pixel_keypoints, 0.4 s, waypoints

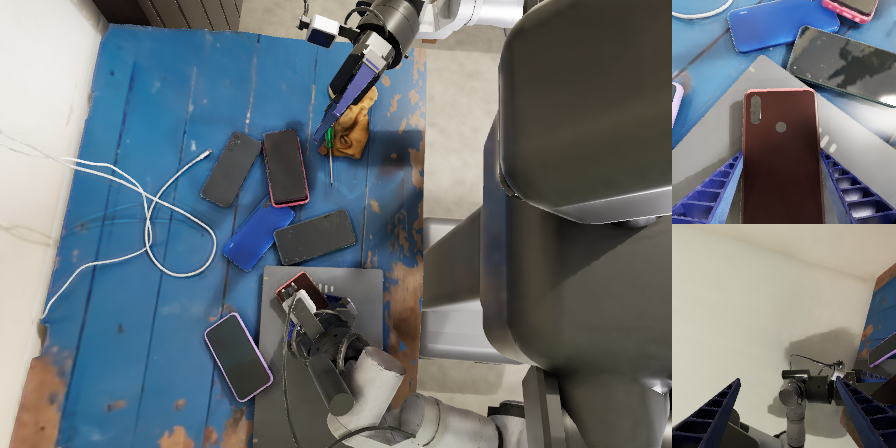R -14 -146 631, -53 77 -36, -34 19 92, 95. L -52 167 853, -35 -30 89, 80 -59 11, 76. Camera 917, 1 -22 -97

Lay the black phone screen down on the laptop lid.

R532272500505324497478374503 L494683497484623497462650501
